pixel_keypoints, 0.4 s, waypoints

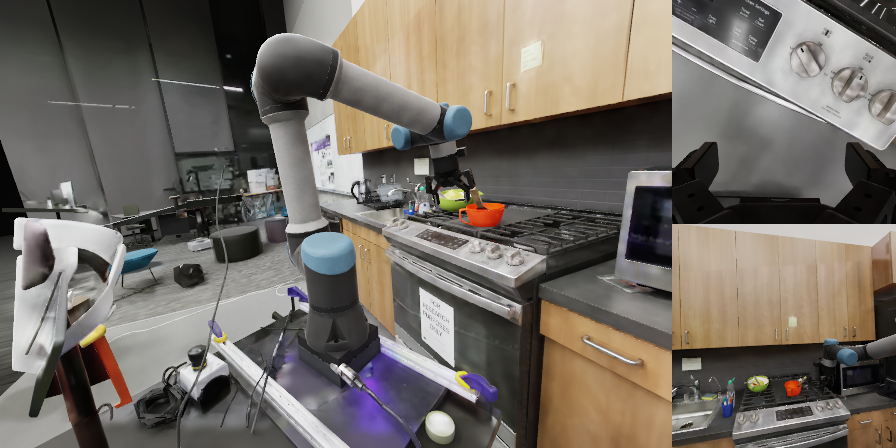R 379 -73 874, 28 92 28, 74 -2 -67, 85. Camera 551, -10 -97 -21

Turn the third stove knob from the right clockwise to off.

R627445542618498523651487565
